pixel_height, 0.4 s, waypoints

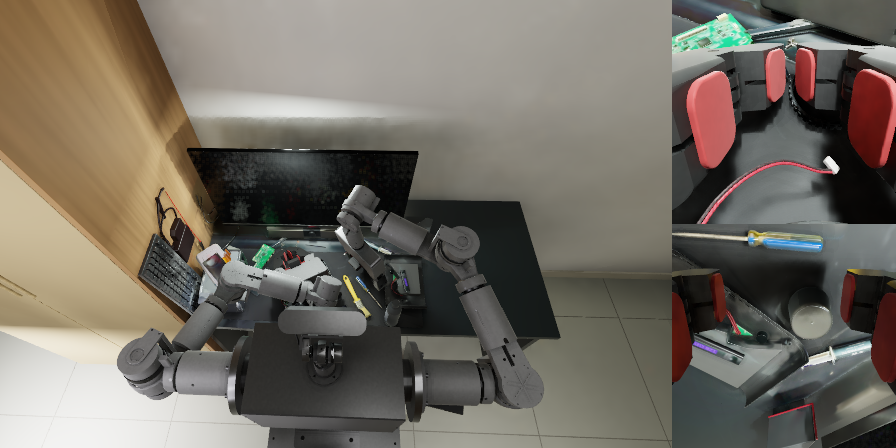R 98 1241 615, 18 97 15, -63 0 78, 106. L -226 1298 731, -36 56 75, 91 3 42, 20. Camera 1320, -2 83 56, 100 2 0

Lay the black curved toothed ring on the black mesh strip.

R369273079 L286254020499500500480
